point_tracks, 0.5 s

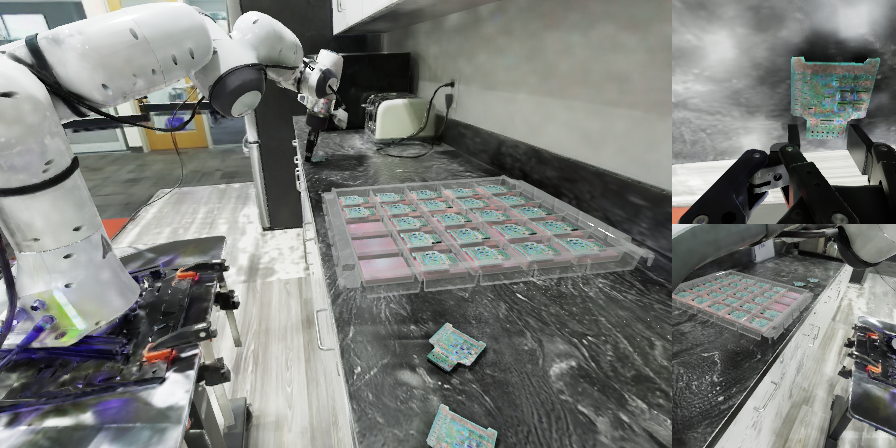R -98 -242 1173, -25 81 53, -6 53 -84, 42. Camera 324, -3 -89 -45
0: (316.0, 124.4, 1.109)
1: (309.9, 153.7, 1.199)
2: (307.6, 159.9, 1.146)

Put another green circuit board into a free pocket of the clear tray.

0: (315.6, 120.5, 1.102)
1: (309.2, 152.5, 1.174)
2: (308.4, 154.5, 1.157)
